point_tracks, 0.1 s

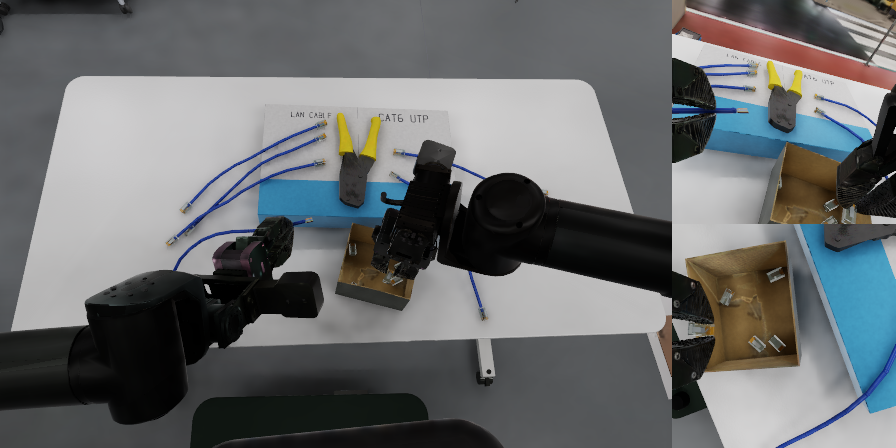R 91 78 792, -5 40 91, 94 33 -10, 12. L -79 7 763, 32 -42 85, 16 91 38, 4. Camera 862, 6 -40 -92
0: (403.9, 244.8, 0.683)
1: (382.0, 267.9, 0.794)
2: (400.4, 274.6, 0.791)
10: (251.5, 265.4, 0.660)
11: (288.2, 235.4, 0.767)
12: (285.1, 221.6, 0.758)

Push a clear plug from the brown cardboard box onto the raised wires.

0: (398.7, 235.6, 0.674)
1: (380.9, 261.2, 0.785)
2: (392.2, 266.2, 0.782)
10: (251.5, 265.2, 0.660)
11: (288.0, 234.1, 0.767)
12: (285.5, 222.7, 0.759)
